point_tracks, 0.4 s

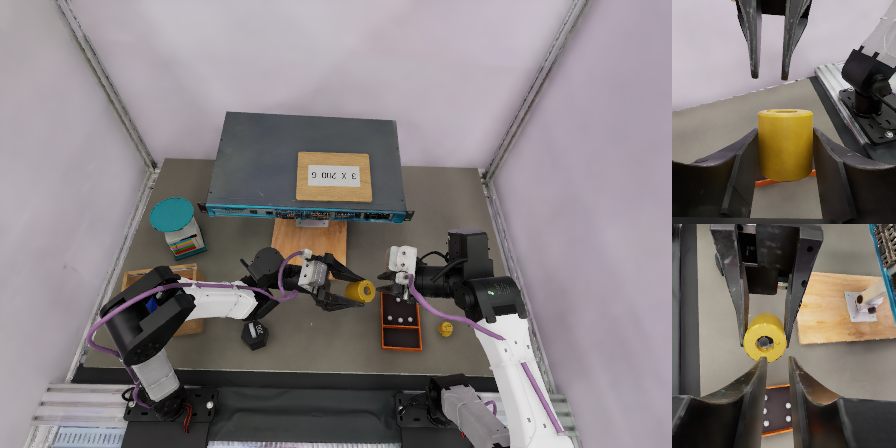R 93 119 756, -88 2 47, 15 -93 33, 20. L 51 145 802, 98 10 -20, -18 89 -42, 46. Camera 964, 3 -57 -82
0: (442.1, 286.3, 0.699)
1: (380.8, 292.7, 0.749)
2: (383.0, 273.2, 0.762)
10: (306.0, 284.1, 0.825)
11: (357.3, 306.7, 0.788)
12: (361.9, 276.9, 0.815)

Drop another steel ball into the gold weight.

0: (465.5, 317.0, 0.691)
1: (405.1, 306.1, 0.762)
2: (413.2, 289.9, 0.777)
10: (306.0, 284.0, 0.825)
11: (359.0, 296.0, 0.797)
12: (360.4, 286.9, 0.806)
